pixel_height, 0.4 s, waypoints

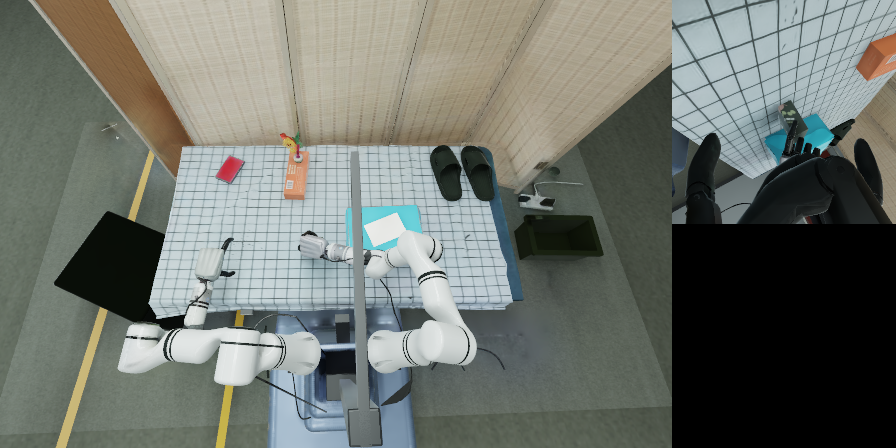R -79 1212 424, -1 96 27, -100 -1 0, 68, tips -27 82 131, -39 136 144, -34 81 86, -46 80 70, -60 81 55. L -360 1124 343, 68 65 35, -1 -47 88, 102, tips 38 66 139, 46 159 140, 45 79 82, 56 80 66, 68 77 50. Camera 1276, 0 92 38, 100 0 0

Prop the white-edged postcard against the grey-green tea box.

R314244064500500500534t498490507i502515499
